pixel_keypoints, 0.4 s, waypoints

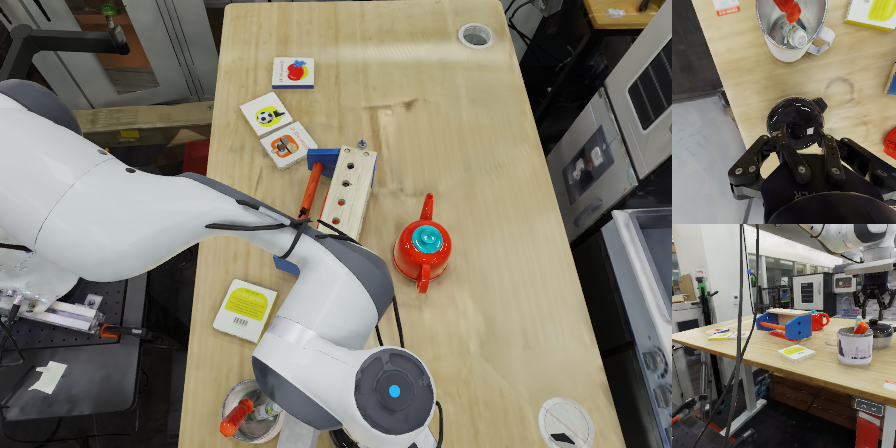R 39 290 691, -4 43 90, 19 -88 43, 53. Camera 848, 1 -45 -89

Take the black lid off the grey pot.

R538780510527826509534754507
